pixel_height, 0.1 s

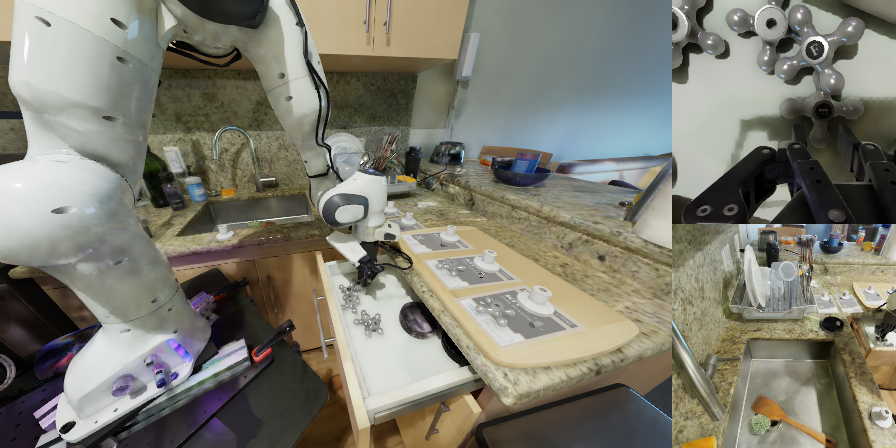R 82 457 491, -1 100 1, -53 -1 84, 29. Camera 534, -1 46 89, 100 2 0

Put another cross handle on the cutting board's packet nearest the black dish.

R365280072500500500501
